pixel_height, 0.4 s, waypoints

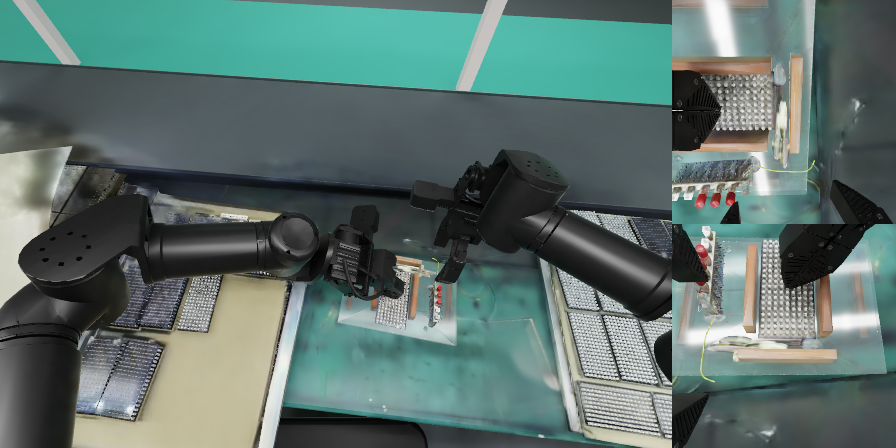R 232 690 290, -14 96 -23, 18 25 95, 98. L 128 700 232, 41 91 0, 89 -41 -19, 0. Camera 740, 0 87 50, 100 0 0

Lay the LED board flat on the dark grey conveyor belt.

R438265059504492498499 L393286064500500500500
